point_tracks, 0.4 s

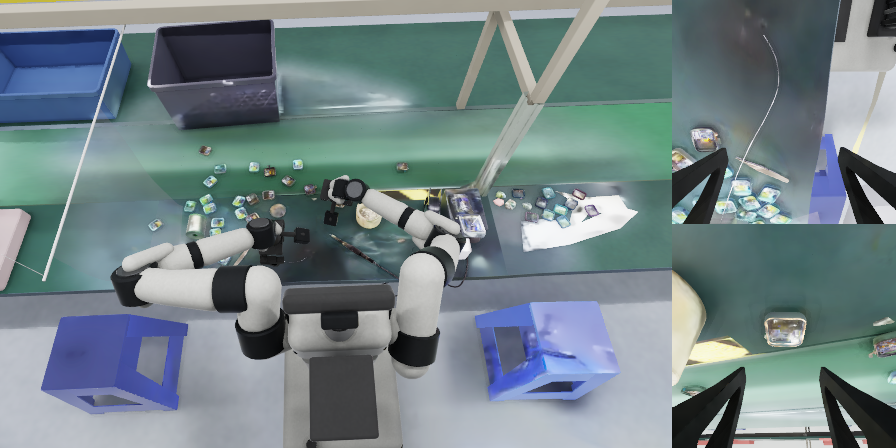R 15 -99 1338, 12 4 99, -97 -22 13, 59. L -183 81 1185, 1 47 88, 5 88 -47, 89. Camera 1202, -1 -46 -89
0: (336.1, 190.6, 1.219)
1: (351.6, 197.6, 1.333)
2: (329.2, 192.7, 1.343)
10: (269.4, 232.5, 1.079)
11: (275.2, 267.2, 1.159)
12: (276.0, 234.5, 1.211)

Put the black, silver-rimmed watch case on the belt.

0: (335.8, 191.0, 1.223)
1: (351.1, 197.9, 1.337)
2: (328.8, 193.0, 1.347)
